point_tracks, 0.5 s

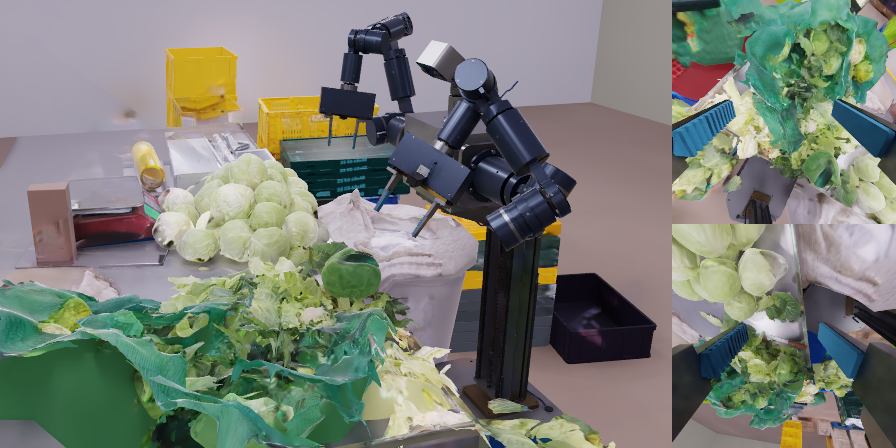R 16 -242 2145, -13 97 19, 99 11 12, 67. L 126 -12 1453, -54 83 9, -73 -53 43, 92. Camera 880, 0 -94 -34
0: (346.9, 103.2, 2.122)
1: (327.1, 141.5, 2.140)
2: (355.7, 145.1, 2.151)
10: (430.6, 168.7, 1.441)
11: (376.9, 204.2, 1.477)
12: (419.4, 233.0, 1.429)

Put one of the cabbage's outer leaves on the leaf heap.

0: (347.4, 135.7, 2.049)
1: (337.2, 178.7, 2.073)
2: (362.9, 176.2, 2.027)
10: (430.6, 168.8, 1.441)
11: (377.1, 204.3, 1.476)
12: (419.2, 232.9, 1.429)
